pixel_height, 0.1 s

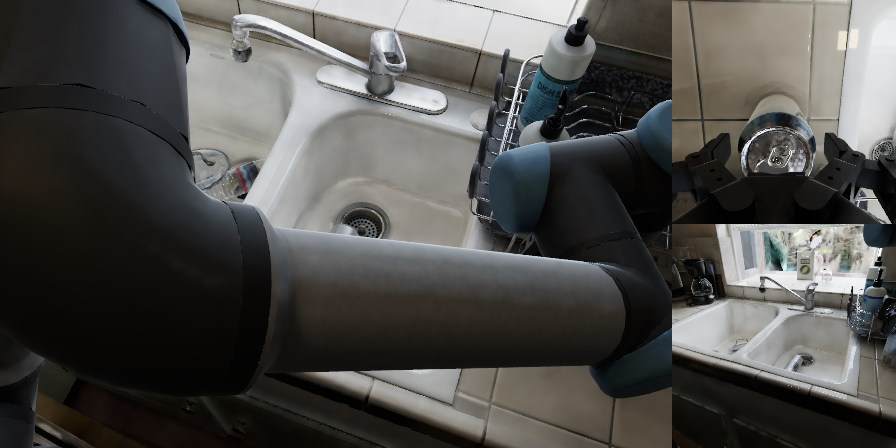R 295 659 314, -1 100 0, -94 -1 34, 85. Camera 758, 0 85 53, 100 0 0

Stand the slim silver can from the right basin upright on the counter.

R574269140500500500501
